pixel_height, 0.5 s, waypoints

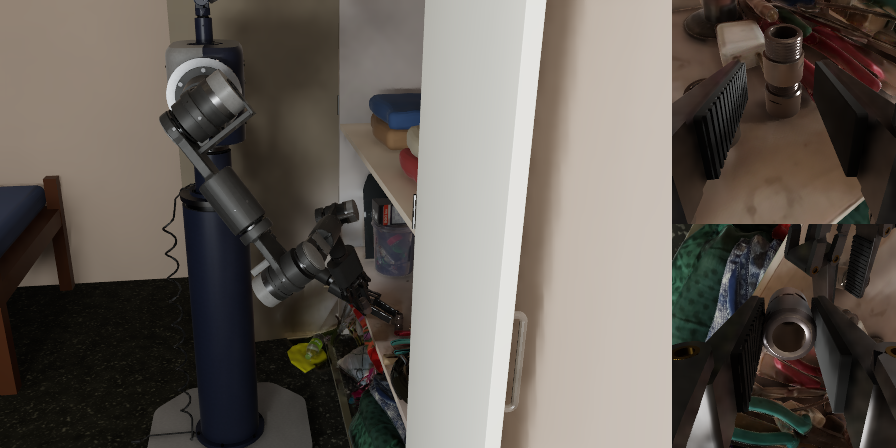R 77 855 1695, 34 88 34, 63 -48 61, 25. L 158 930 1761, 84 38 -39, -42 0 -91, 36. Camera 977, 0 34 94, 100 0 0

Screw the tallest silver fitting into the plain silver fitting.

R363302122500500500482 L396320034499500501501
